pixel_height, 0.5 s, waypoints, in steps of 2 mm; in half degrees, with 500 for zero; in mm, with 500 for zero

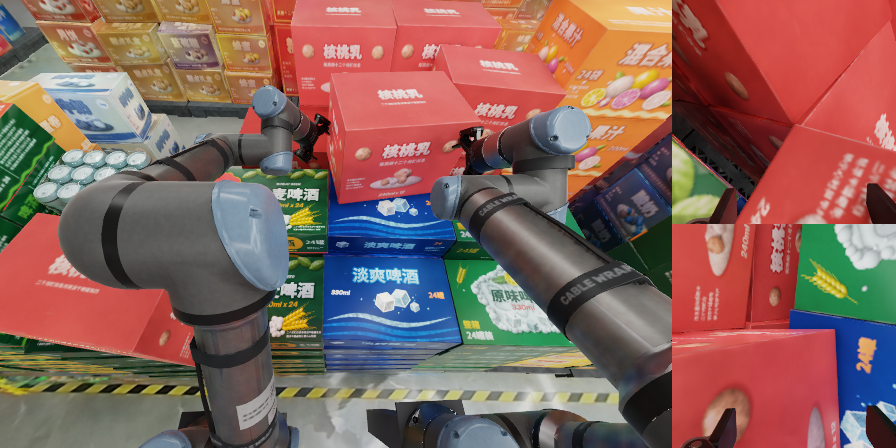R 339 496 535, -7 80 60, 9 60 -79, 87. L -34 592 714, 37 80 48, 50 -60 62, 87. Camera 1671, 2 83 56, 100 -2 0

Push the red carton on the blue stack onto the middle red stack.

R456164587500500500500 L325147539500501500501
